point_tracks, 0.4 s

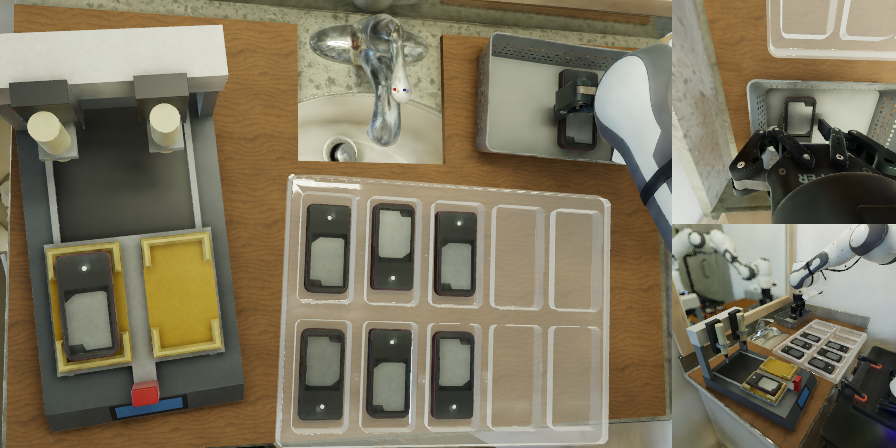R 333 -149 951, -24 9 97, -97 -6 -24, 66. Camera 868, 23 -7 -97
0: (639.6, 89.8, 0.836)
1: (608.9, 117.0, 0.962)
2: (552.7, 111.0, 0.941)

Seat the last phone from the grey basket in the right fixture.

0: (636.0, 87.4, 0.842)
1: (606.9, 112.8, 0.969)
2: (550.8, 106.8, 0.949)
